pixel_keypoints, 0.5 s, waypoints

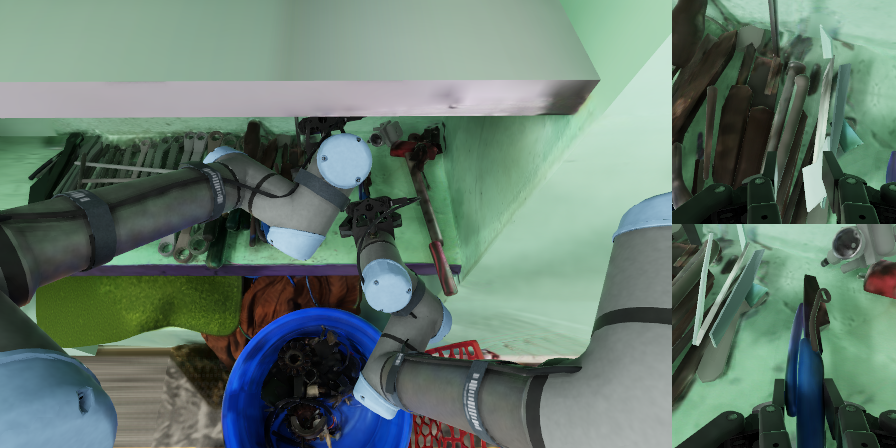R 71 -31 846, -3 -44 90, 98 -19 -6, 28. L -34 -116 804, -16 -9 98, 97 -20 13, 32. Camera 756, 0 -48 -87

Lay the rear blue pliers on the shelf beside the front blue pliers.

R536516488516484490543476489 L480410501485409500465416502
